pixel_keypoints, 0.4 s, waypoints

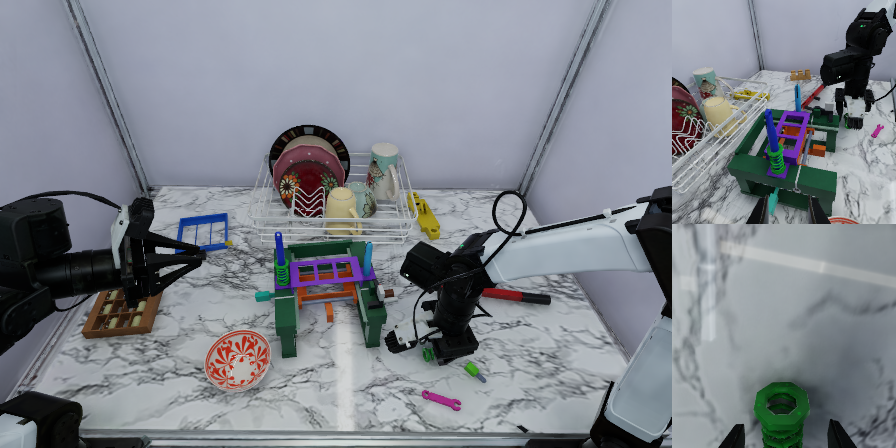R 195 239 694, -3 76 65, -17 -64 75, 46. L -218 49 547, 88 -12 46, 42 64 -64, 24. Camera 652, 2 -77 -64

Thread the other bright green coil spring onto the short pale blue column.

R615633509609716505595665510 L262569500358567496353533502
